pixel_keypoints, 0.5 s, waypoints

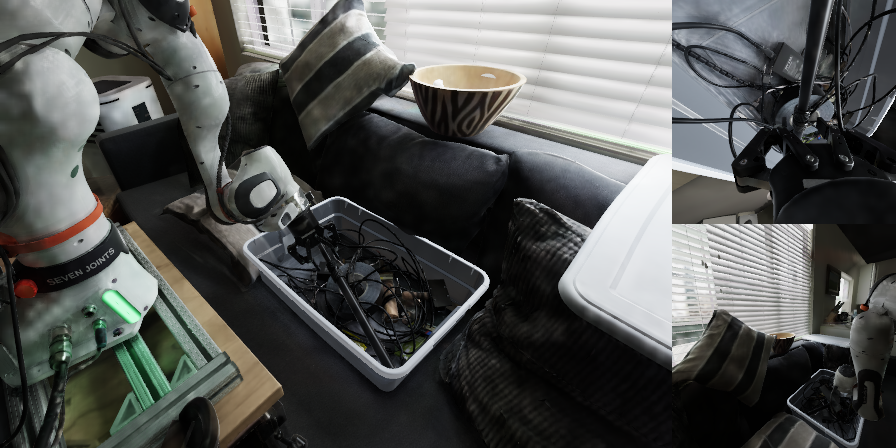R -24 102 905, 48 78 39, 86 -51 -2, 56. Camera 441, -6 -79 -62

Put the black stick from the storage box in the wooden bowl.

R476520519488579517509560519
